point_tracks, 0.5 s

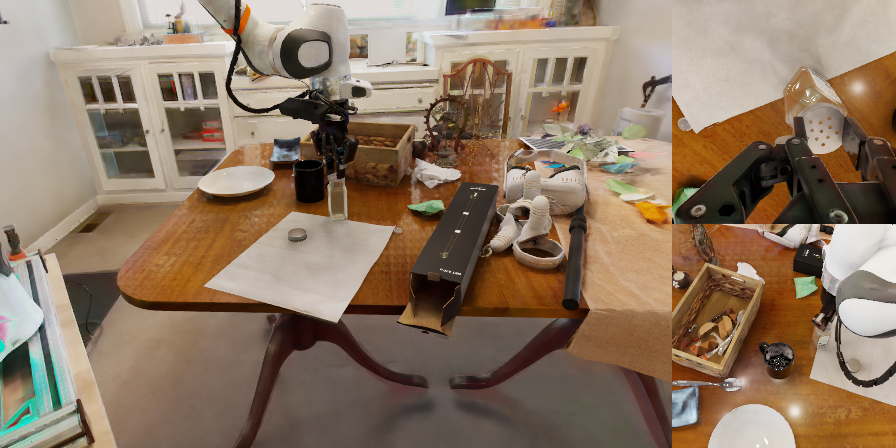R -1 -122 987, 4 88 46, -68 -31 66, 33. Camera 470, -4 -89 -46
0: (333.0, 120.3, 0.931)
1: (343.2, 174.3, 0.969)
2: (327.8, 169.1, 1.004)

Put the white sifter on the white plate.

0: (331.5, 111.2, 0.919)
1: (341.3, 166.1, 0.958)
2: (326.9, 161.5, 0.990)
